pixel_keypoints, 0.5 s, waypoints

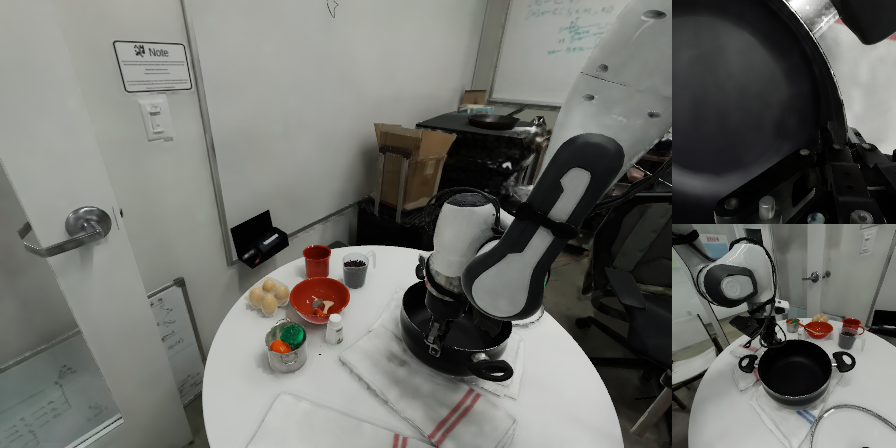R 206 261 678, -1 89 46, -59 36 -72, 3. Camera 627, 1 -89 -46

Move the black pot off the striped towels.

R610574493602638495600646502
